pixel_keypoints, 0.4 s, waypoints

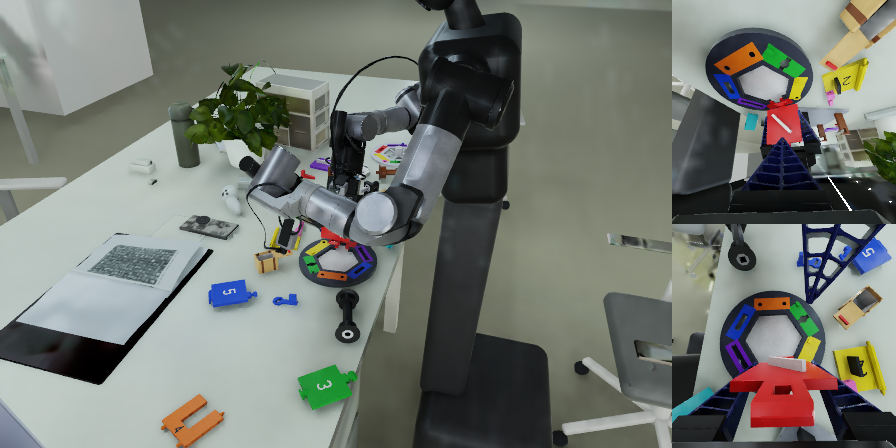R -1 20 1384, -16 99 2, -97 -16 17, 79. L -38 -5 1297, 31 35 88, -83 -36 44, 0. Camera 834, 0 -84 -54

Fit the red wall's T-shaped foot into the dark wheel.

R508456496520524500490519498 L476522496492556487498559485
